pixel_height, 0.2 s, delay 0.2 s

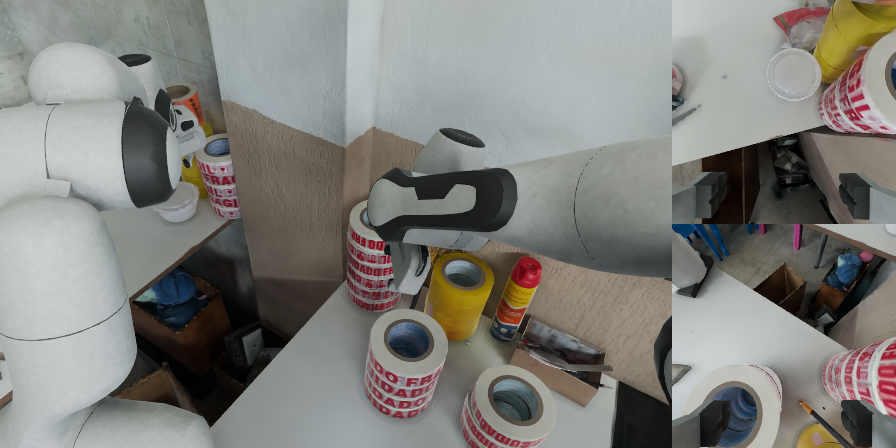R 105 588 554, -28 96 0, 1 0 100, 76. L -391 580 854, -4 99 16, 77 -7 64, 77. Camera 873, 0 66 75, 100 0 0

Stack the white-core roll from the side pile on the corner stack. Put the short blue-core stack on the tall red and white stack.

R464312275499471501502 L196208291499499502501
